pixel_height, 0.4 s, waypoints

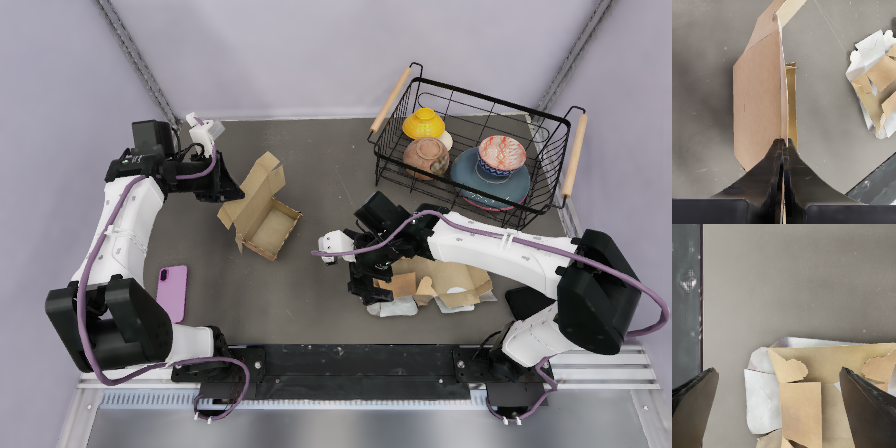R 30 740 266, -57 81 -15, -8 13 99, 91. L -232 634 435, 57 65 50, 82 -42 -38, 2. Camera 850, -3 87 48, 100 4 0

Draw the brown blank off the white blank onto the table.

R378270125504532511491 L226166221504465502498
